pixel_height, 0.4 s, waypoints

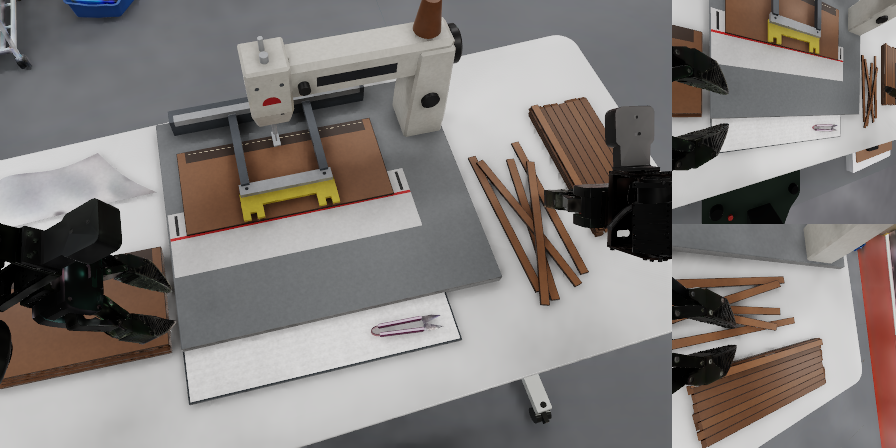R 358 784 467, -3 81 59, 100 0 5, 23. L -215 697 252, 52 84 12, 23 0 -97, 40. Camera 834, 0 88 47, 100 0 0

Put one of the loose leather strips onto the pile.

R547219047491513500501 L166306137500500500500
